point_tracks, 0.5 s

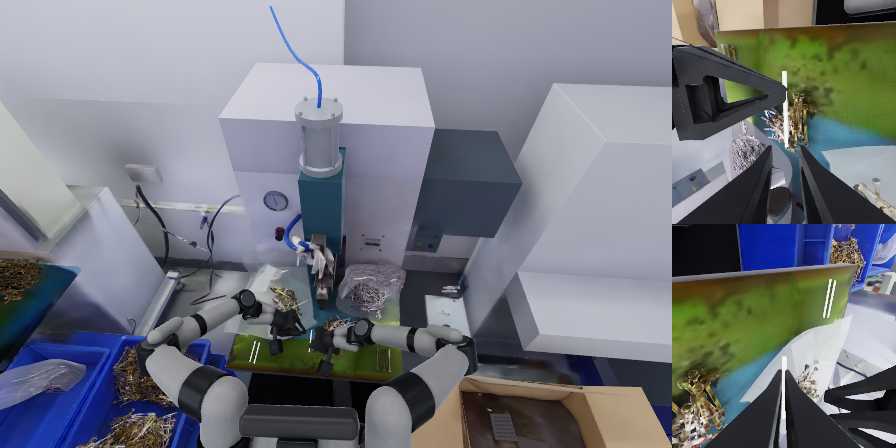R -82 418 1109, -65 43 63, -75 -49 -44, 2. L -121 372 1114, 67 55 50, -74 42 52, 20. Camera 1201, 0 -69 -72
0: (334.6, 338.5, 1.034)
1: (314.5, 346.8, 1.114)
2: (309.4, 344.7, 1.104)
10: (274.5, 317.6, 1.054)
11: (297.0, 333.2, 1.125)
12: (305.1, 330.3, 1.104)

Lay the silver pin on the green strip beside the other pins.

0: (333.7, 339.0, 1.031)
1: (313.1, 347.3, 1.110)
2: (308.5, 345.2, 1.101)
10: (275.8, 318.0, 1.056)
11: (298.1, 333.6, 1.126)
12: (306.3, 330.8, 1.105)
